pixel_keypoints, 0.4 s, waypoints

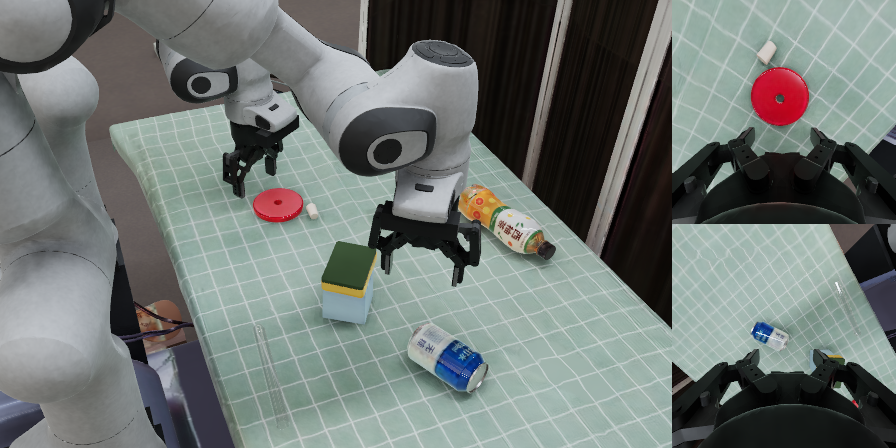R 117 67 1027, 0 77 63, -97 -16 20, 85. L -156 -81 1457, 0 78 63, -58 51 -63, 85. Camera 901, 0 -77 -63

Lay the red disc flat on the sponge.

R592470500625583499546562500 L417359500402459499439418501
